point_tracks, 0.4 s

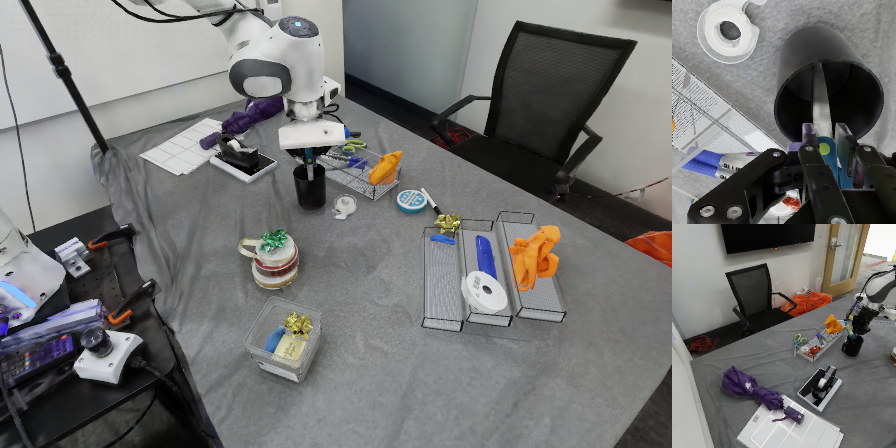R -66 -158 916, 0 54 84, -100 8 -5, 20. Camera 624, -4 -74 -67
0: (306.5, 124.9, 0.815)
1: (317.6, 160.9, 0.917)
2: (301.7, 162.0, 0.915)

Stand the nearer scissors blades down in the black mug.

0: (304.6, 128.3, 0.815)
1: (312.8, 164.1, 0.916)
2: (304.9, 164.8, 0.916)
